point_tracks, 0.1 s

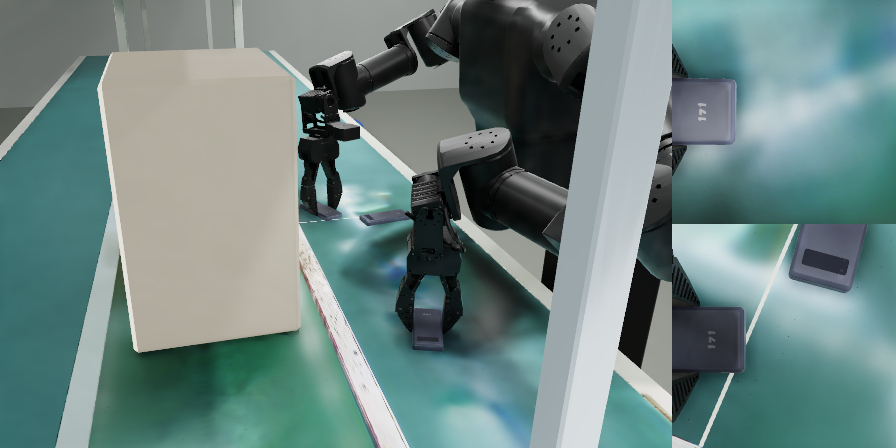R -32 -37 1525, 6 95 31, -80 23 -55, 47. L 150 163 1047, 1 84 54, 99 5 -10, 47. Camera 566, 0 -92 -38
0: (319.4, 159.4, 1.488)
1: (334.1, 205.6, 1.544)
2: (311.3, 211.7, 1.507)
10: (432.3, 264.6, 0.982)
11: (448.0, 324.7, 1.044)
12: (406.9, 322.0, 1.051)

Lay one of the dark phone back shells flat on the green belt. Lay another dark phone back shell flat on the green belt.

0: (318.1, 156.0, 1.486)
1: (325.4, 204.4, 1.529)
2: (317.9, 206.4, 1.517)
10: (432.2, 261.5, 0.979)
11: (434.4, 321.2, 1.043)
12: (420.0, 320.3, 1.046)
